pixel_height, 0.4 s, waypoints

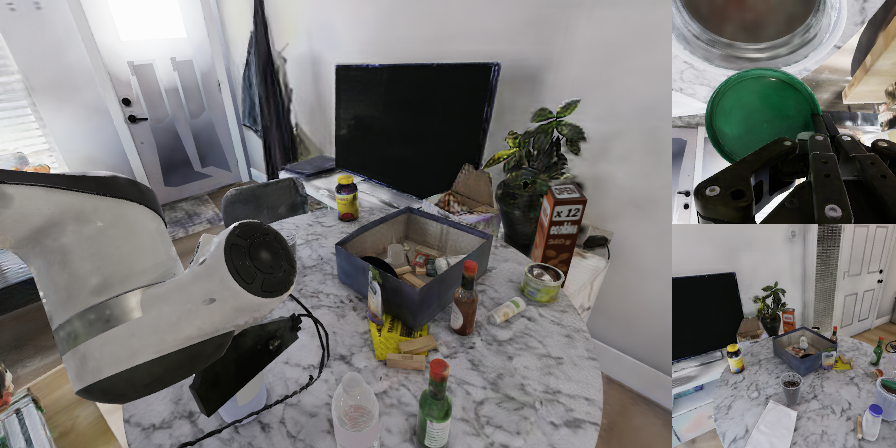R -279 377 369, -60 67 43, -62 -6 -78, 3. Camera 572, -4 48 88, 100 8 0

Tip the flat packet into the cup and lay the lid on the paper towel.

R178328201506500502497
